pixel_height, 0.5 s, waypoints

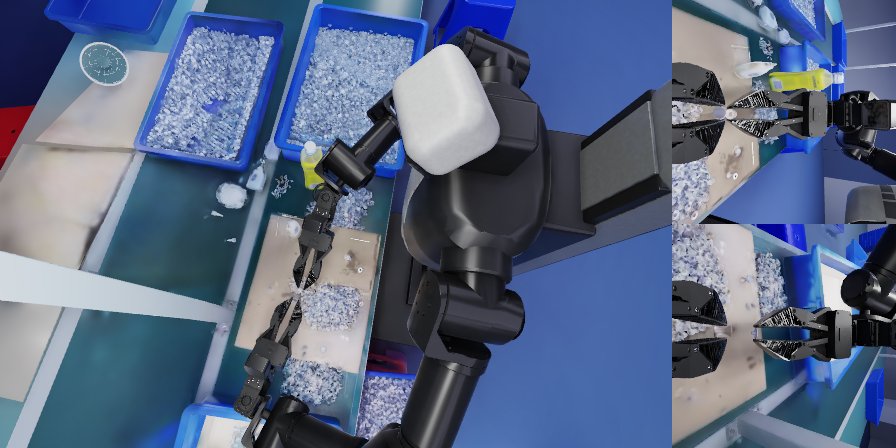R -92 933 126, -30 47 -83, -94 0 34, 12. L -112 917 76, 33 30 90, 94 0 -35, 13. Camera 1047, 0 95 30, 100 0 0

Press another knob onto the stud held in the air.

R302284115500500500488 L294300132500500500487
